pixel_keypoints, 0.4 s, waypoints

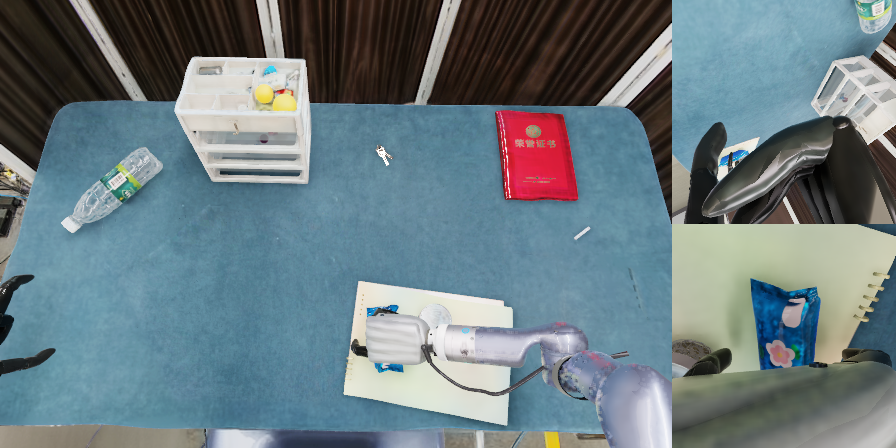R 93 210 811, -1 24 97, -100 9 -3, 96, tips -6 72 137, -12 152 141, -18 79 85, -37 77 79, -49 76 65. L -439 138 638, 53 -22 82, -17 -97 -15, 102, tips 18 68 139, 24 157 142, 28 79 84, 40 79 69, 58 77 63. Camera 862, 0 -36 -93

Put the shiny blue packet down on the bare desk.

R558670505573666504525673504t501507495i499491502
